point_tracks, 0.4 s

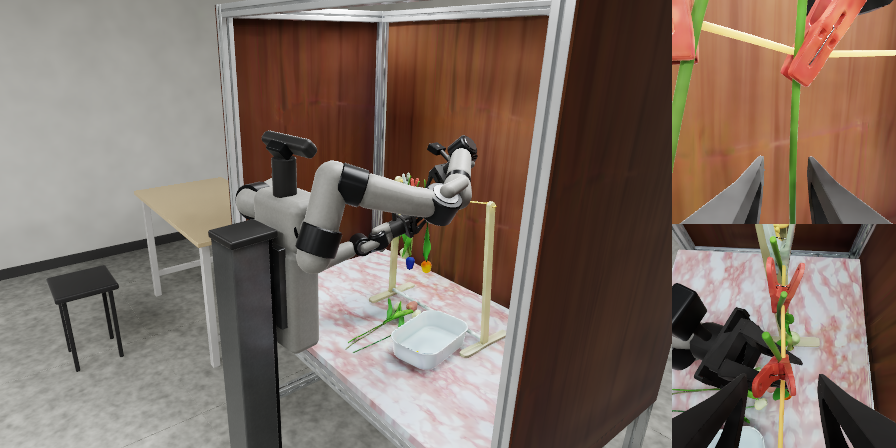R 314 -119 1602, -44 47 76, 78 -22 59, 44. L 300 -30 1660, 91 -39 13, 26 30 -92, 27. Base. Camera 895, 0 -94 -34
0: (456.7, 166.4, 1.510)
1: (426.6, 189.0, 1.583)
2: (439.9, 185.5, 1.621)
10: (393.8, 229.1, 1.645)
11: (429.0, 216.9, 1.639)
12: (423.0, 212.9, 1.682)
base: (0.000, 0.000, 0.000)

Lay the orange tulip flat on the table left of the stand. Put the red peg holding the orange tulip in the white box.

0: (456.5, 167.1, 1.512)
1: (426.3, 189.6, 1.585)
2: (439.7, 186.1, 1.623)
10: (394.9, 228.7, 1.645)
11: (430.2, 216.5, 1.638)
12: (424.0, 212.4, 1.683)
base: (0.000, 0.000, -0.001)
